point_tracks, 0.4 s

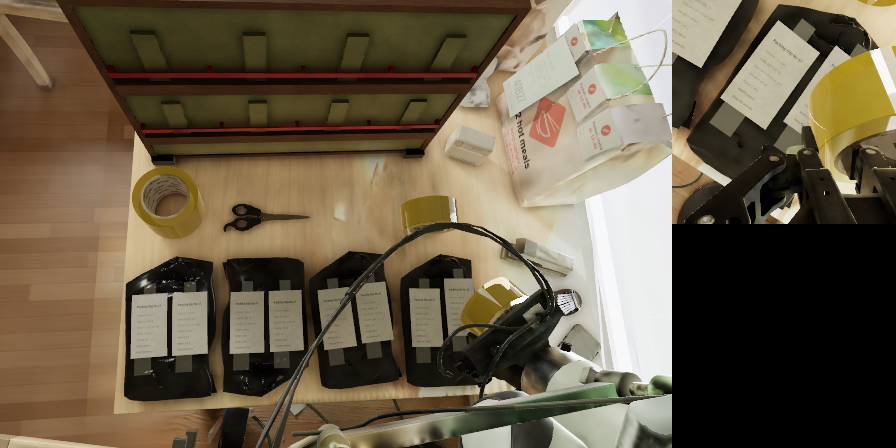R 235 179 776, -22 -10 97, 80 -58 12, 23. Camera 899, 13 -26 -96
0: (526.1, 363.4, 0.659)
1: (471.3, 342.9, 0.773)
2: (491.6, 326.7, 0.778)

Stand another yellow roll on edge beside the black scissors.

0: (507.0, 344.6, 0.650)
1: (454.2, 309.1, 0.758)
2: (468.9, 301.8, 0.762)
